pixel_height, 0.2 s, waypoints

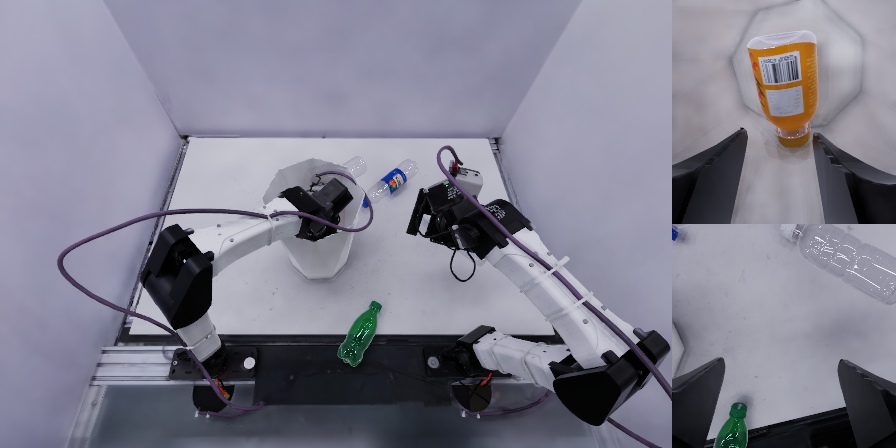R 230 639 362, 15 78 61, 96 4 -29, 93. L -62 741 388, -4 91 41, 99 10 -11, 57. Camera 854, 0 86 51, 100 0 0

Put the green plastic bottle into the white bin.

R427247187482503511500 L313236154499501498501
